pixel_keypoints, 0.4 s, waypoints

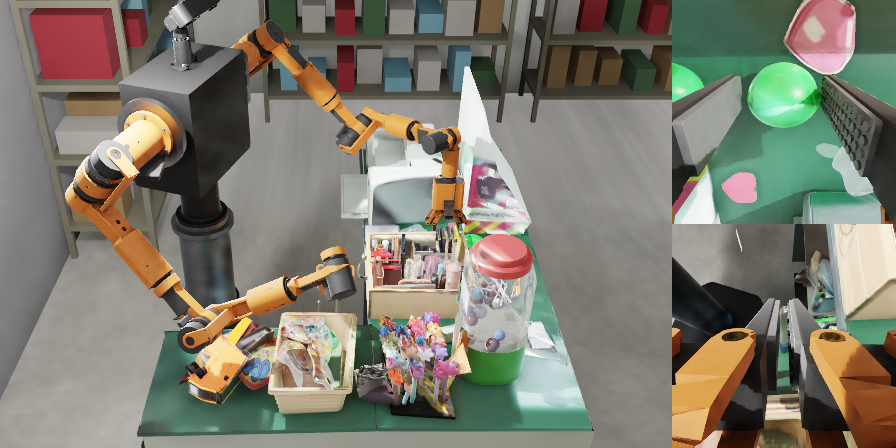R 3 174 1891, 2 34 94, 100 2 -3, 5. L 313 43 2226, 1 85 52, -100 1 0, 51. Camera 1317, 0 -83 -56

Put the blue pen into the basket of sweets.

R500578495497597495504598495 L610464497594517497621517497
